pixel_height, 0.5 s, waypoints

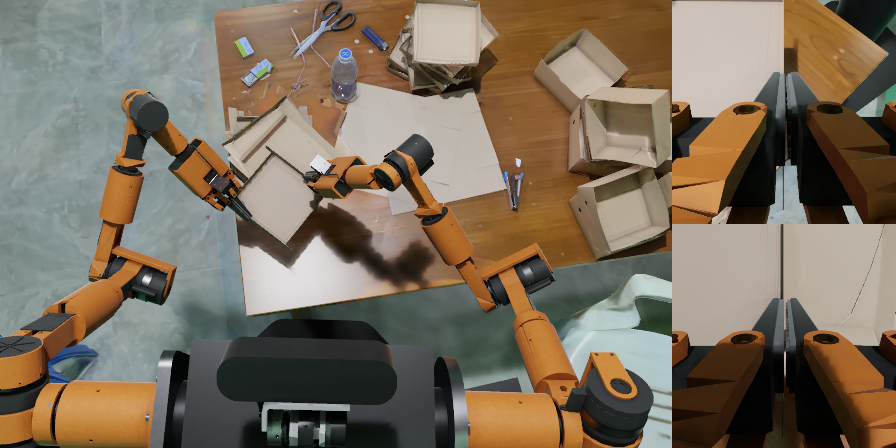R -39 1203 477, -43 84 33, 60 -1 80, 1. L -178 1197 392, 49 79 -36, -60 0 -80, 1. Camera 1337, 1 96 29, 100 -1 0

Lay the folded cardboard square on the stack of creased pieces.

R314149134505498504499 L249184143505498505499
